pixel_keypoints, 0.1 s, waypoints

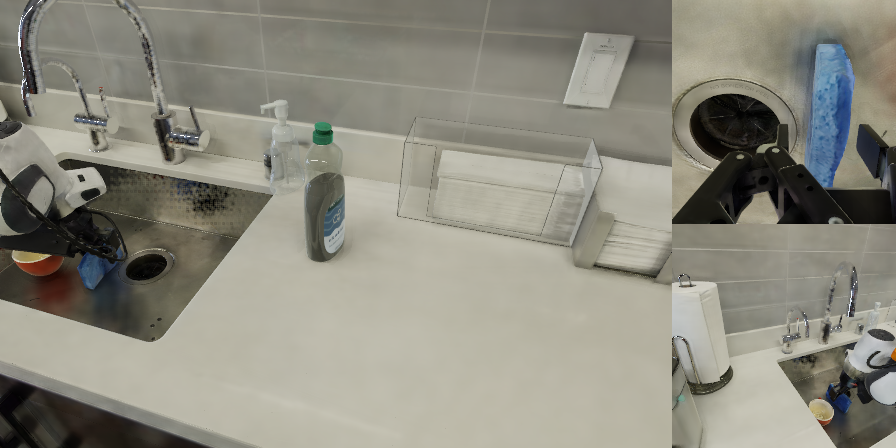R -504 70 944, 5 63 78, -98 -10 15, 55. Camera 494, -1 -80 -60

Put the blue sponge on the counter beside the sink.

R237495497280550497251545496
